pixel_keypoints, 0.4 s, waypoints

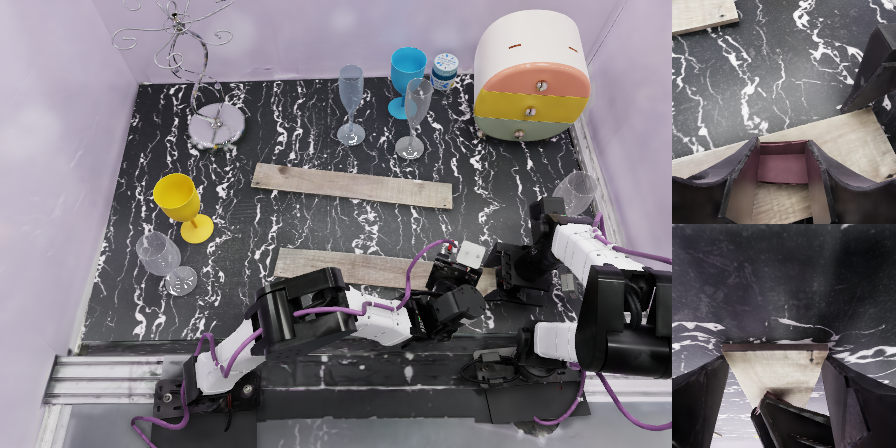R 321 120 1005, -13 46 88, -12 87 -47, 69. L 245 92 997, 39 -62 68, 92 33 -22, 36. Camera 962, -3 -47 -88

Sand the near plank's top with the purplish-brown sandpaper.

R678556509654567504654614513 L614642500640587499631580493
